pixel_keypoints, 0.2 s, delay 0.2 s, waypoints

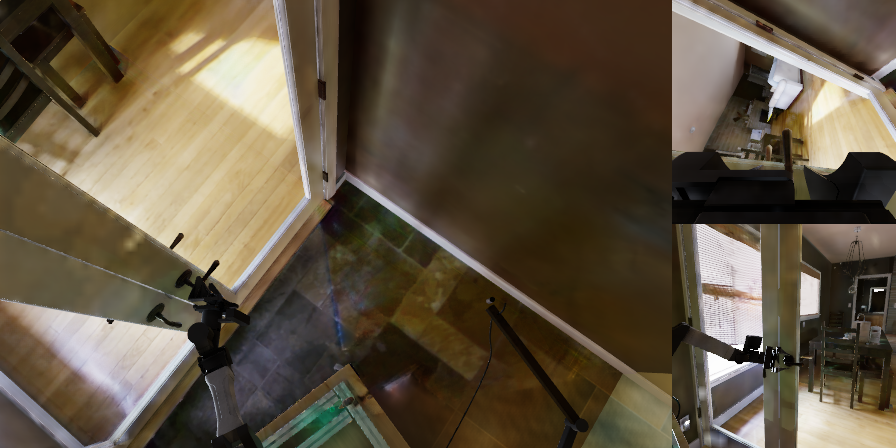R -391 177 1455, 3 -90 43, 33 42 85, 62. Camera 1663, 1 -26 -96

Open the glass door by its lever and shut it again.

R357685485356618486371628482
